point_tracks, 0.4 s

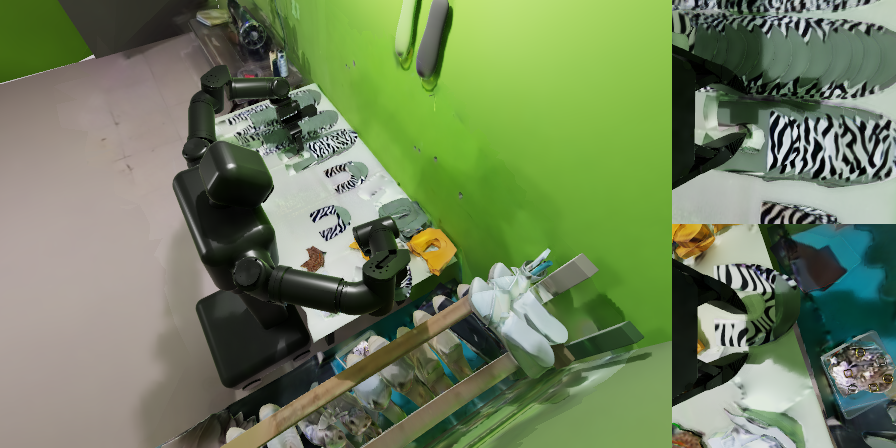R 162 198 1288, 3 55 83, -98 17 -8, 67. L -186 -359 1601, 4 48 88, 54 73 -43, 66. Camera 1225, 0 -51 -86
0: (381.7, 261.9, 1.188)
1: (390.2, 274.5, 1.292)
2: (367.8, 278.7, 1.285)
10: (292.5, 128.8, 1.496)
11: (300.9, 153.2, 1.582)
12: (292.0, 141.6, 1.619)

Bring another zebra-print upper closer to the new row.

0: (381.9, 261.8, 1.189)
1: (390.6, 274.3, 1.292)
2: (367.8, 278.6, 1.285)
10: (298.2, 136.4, 1.423)
11: (306.6, 161.7, 1.509)
12: (297.3, 149.2, 1.546)
